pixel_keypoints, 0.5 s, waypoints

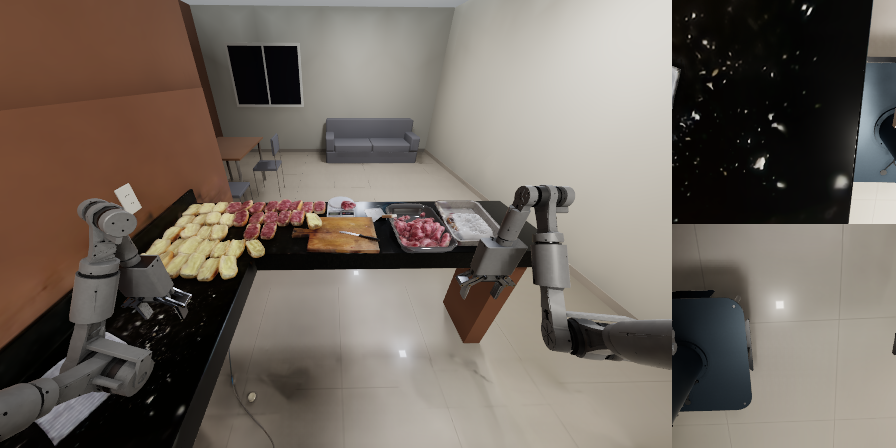R 418 212 674, 1 84 54, 100 0 -2, 80. L -446 242 604, -3 82 57, 100 1 3, 81. Base. Camera 695, 0 -83 -55

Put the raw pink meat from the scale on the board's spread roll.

R655562500624607500658607500 B525503500
